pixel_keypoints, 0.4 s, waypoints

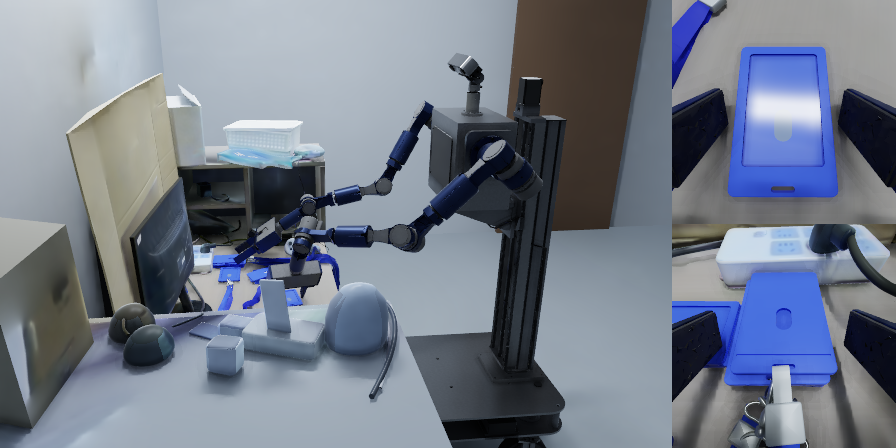R -349 109 2124, -83 55 10, -11 -34 94, 86. L -149 223 1868, -18 53 83, 96 -9 27, 77. Camera 869, 0 -94 -34

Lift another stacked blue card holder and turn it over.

R431518500403552506404539494 L458579500467602499439608501
